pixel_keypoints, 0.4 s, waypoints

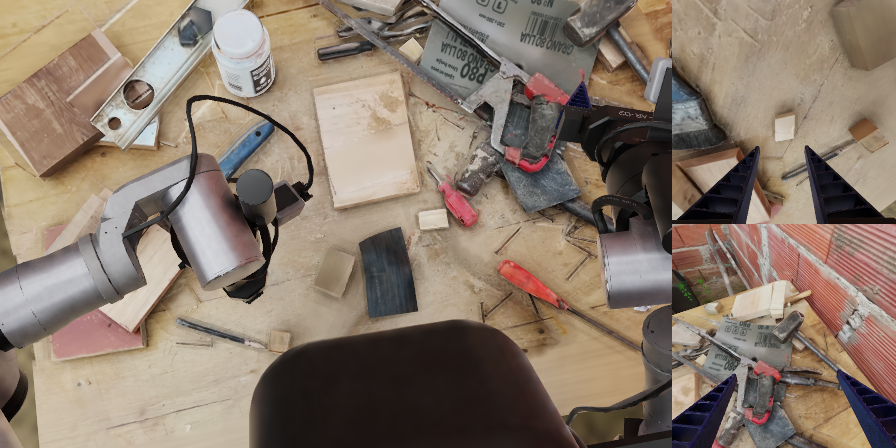R 324 -142 920, 12 -67 73, 99 15 -3, 103. L -133 58 1069, 0 20 98, 63 76 -16, 47. Camera 1117, 0 -21 -98

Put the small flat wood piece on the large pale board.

R808408500736295500847320500 L389556543417610538385548539
